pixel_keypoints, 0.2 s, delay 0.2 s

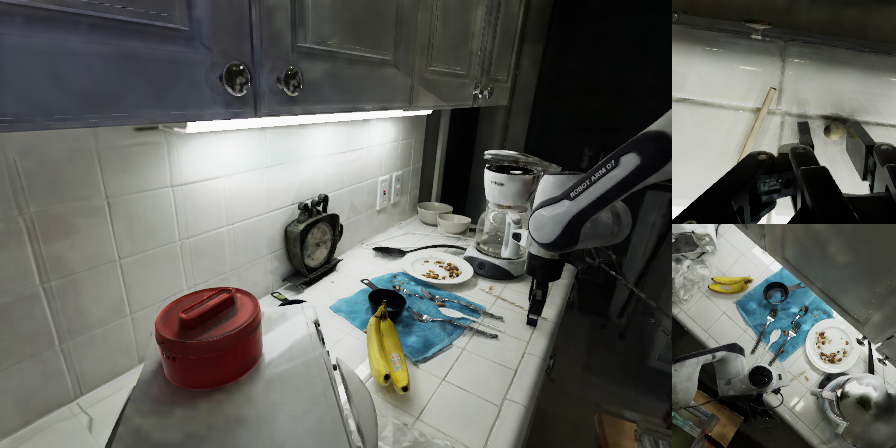R 463 221 861, -1 94 34, -49 29 -83, 25. Camera 506, 2 -94 -34

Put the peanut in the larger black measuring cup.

R707574494696637489695648502
